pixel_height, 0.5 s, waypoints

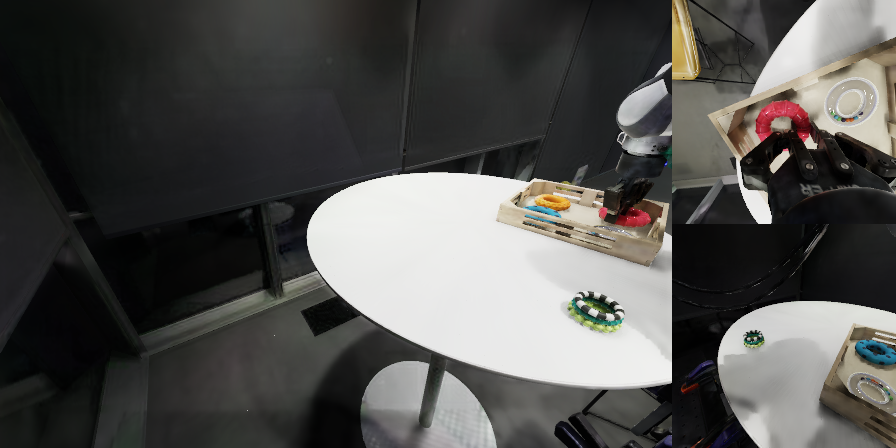R 704 343 615, 2 100 -1, -94 2 -33, 29. Camera 372, -2 47 88, 100 4 0

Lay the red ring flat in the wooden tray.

R608218020501498503471
